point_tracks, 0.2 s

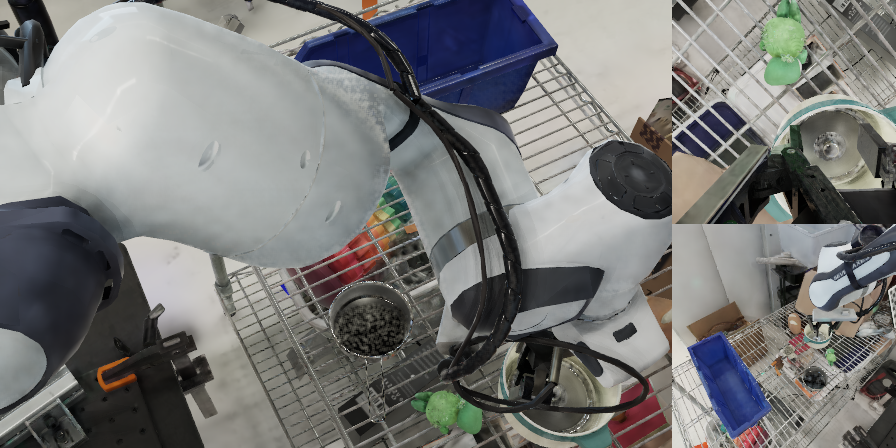R 196 152 869, -4 53 84, 25 -81 53, 47. Camera 904, 0 -53 -85
0: (554.3, 319.6, 0.767)
1: (520.1, 399.8, 0.851)
2: (528.8, 341.8, 0.886)

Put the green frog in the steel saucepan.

0: (505.0, 325.7, 0.754)
1: (476.1, 405.9, 0.839)
2: (489.5, 346.9, 0.873)
